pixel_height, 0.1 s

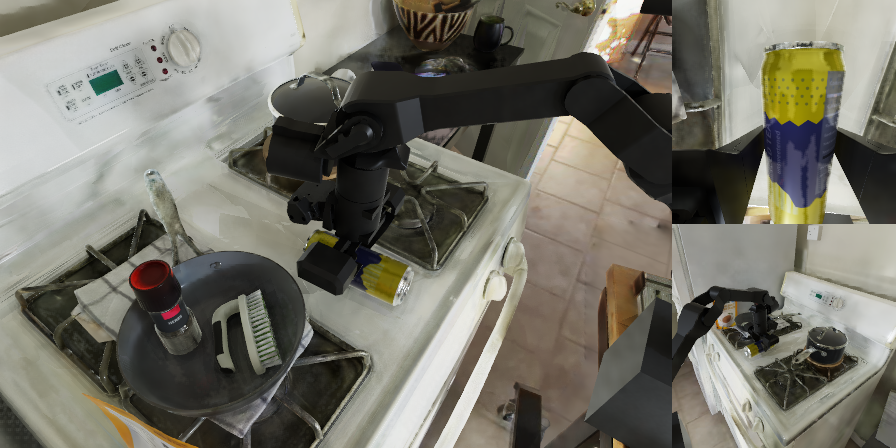R 28 462 378, -4 100 2, 49 1 87, 53. Camera 508, 1 71 70, 100 -2 0

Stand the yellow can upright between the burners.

R345250071508498519459
